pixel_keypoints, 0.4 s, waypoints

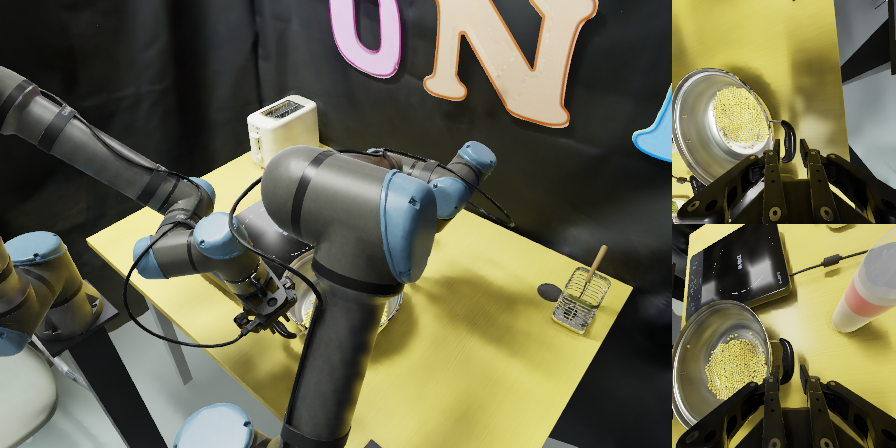R 163 64 1171, -39 63 67, 75 -20 63, 33. L -121 203 1007, 22 63 75, -74 60 -29, 33. Camera 912, -2 -76 -65

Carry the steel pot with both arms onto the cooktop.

R584509522551558519567549523 L429616530436673527458644529
